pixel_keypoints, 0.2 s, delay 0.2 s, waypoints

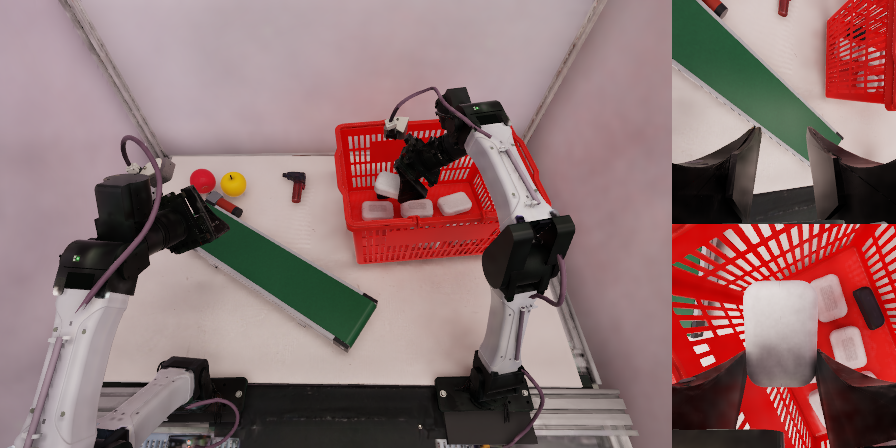R 155 -83 829, -64 30 71, 34 -72 61, 60. L -237 3 696, 22 -32 92, 89 -33 -33, 42. Camera 872, -2 -56 -83

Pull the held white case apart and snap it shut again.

R609409439559440468566427438 L340522474402491468381506477
